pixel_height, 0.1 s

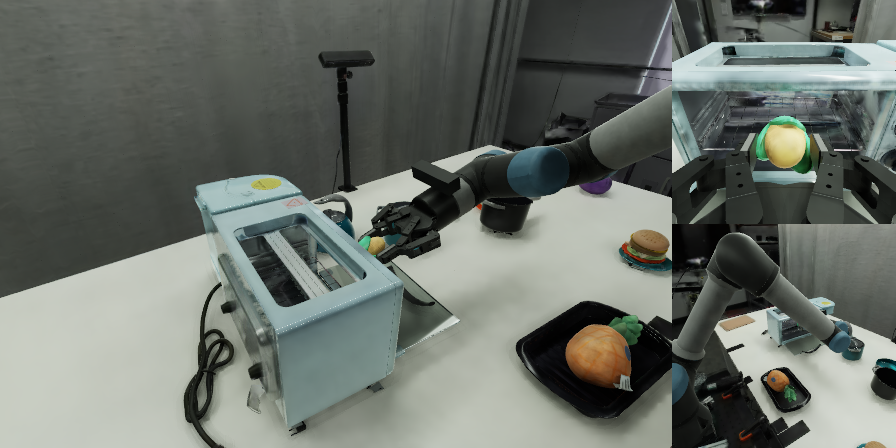R 61 352 514, -83 29 -47, -49 0 87, 46. Camera 508, -1 51 86, 100 2 0

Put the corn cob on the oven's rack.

R370253150499500500460
